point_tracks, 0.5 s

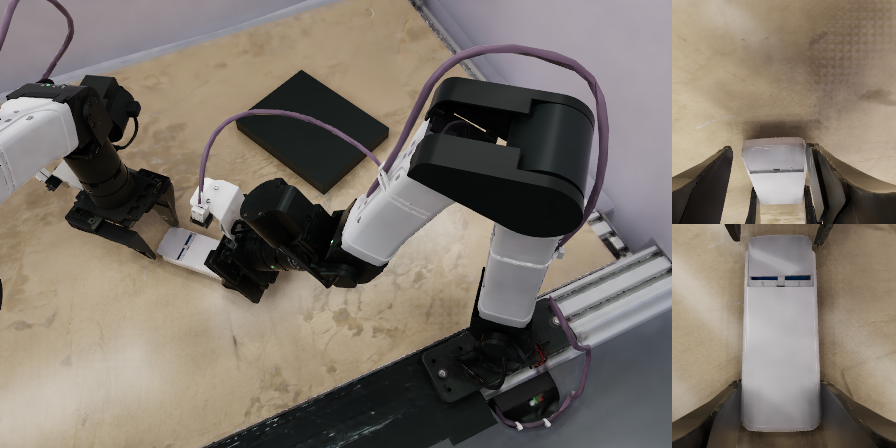R -145 55 799, -77 4 63, 34 -82 47, 54. L -261 15 810, 4 54 84, 38 -78 49, 59. Camera 731, -1 -52 -86
0: (295.6, 262.5, 0.723)
1: (223.4, 284.9, 0.782)
2: (245.2, 241.0, 0.816)
10: (127.4, 184.3, 0.710)
11: (170.7, 213.2, 0.830)
12: (141.3, 256.3, 0.791)

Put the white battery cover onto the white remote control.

0: (295.7, 262.5, 0.723)
1: (229.7, 272.2, 0.791)
2: (239.3, 252.9, 0.807)
10: (118.5, 180.2, 0.699)
11: (175.6, 212.9, 0.811)
12: (135.5, 242.8, 0.792)
